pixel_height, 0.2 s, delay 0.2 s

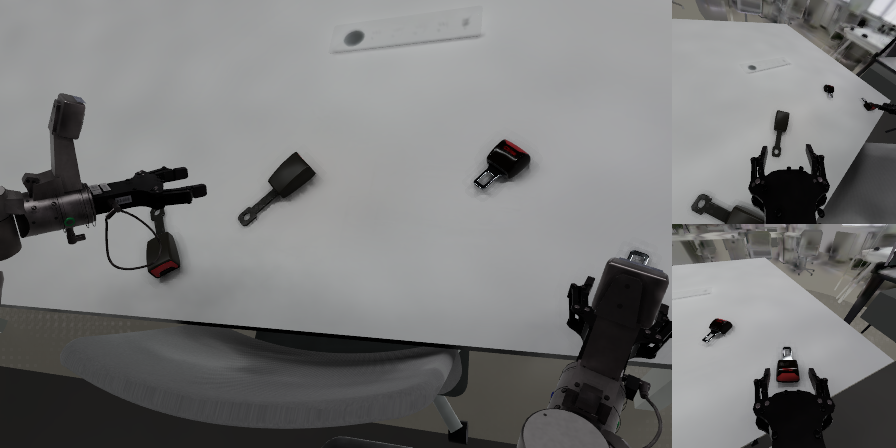R 150 632 203, 44 53 72, 85 0 -52, 70. L -408 539 422, 68 58 45, 67 -25 -69, 70. Camera 689, -27 83 48, 95 31 0

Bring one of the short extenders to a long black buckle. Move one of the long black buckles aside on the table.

R624300058 L247175110494514512500
